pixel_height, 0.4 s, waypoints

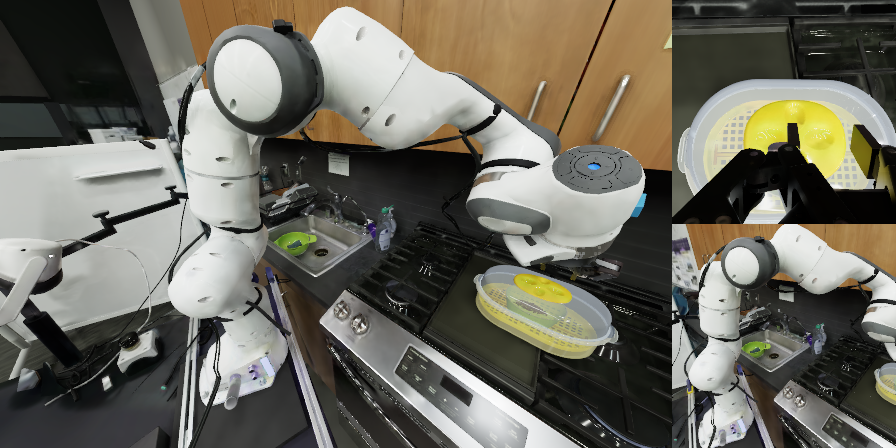R 481 332 368, 55 75 37, 62 -7 -78, 44. Camera 753, -2 47 88, 100 4 0

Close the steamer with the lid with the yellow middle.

R551262458499500504501
